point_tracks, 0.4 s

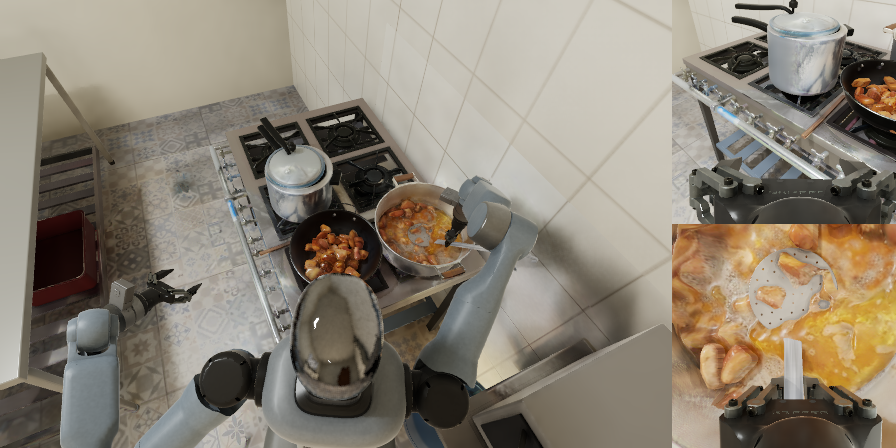R 412 72 1301, -2 57 82, 63 -63 45, 20. L -445 158 1061, 34 -27 90, 90 37 -23, 103. Camera 1210, 2 -57 -82
0: (457.9, 225.2, 1.202)
1: (445.4, 247.3, 1.292)
2: (450.7, 240.1, 1.310)
10: (155.7, 294.7, 0.954)
11: (204.5, 285.0, 1.047)
12: (171.6, 268.3, 1.076)

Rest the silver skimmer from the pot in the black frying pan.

0: (461.4, 220.5, 1.171)
1: (449.7, 241.5, 1.266)
2: (452.4, 237.9, 1.275)
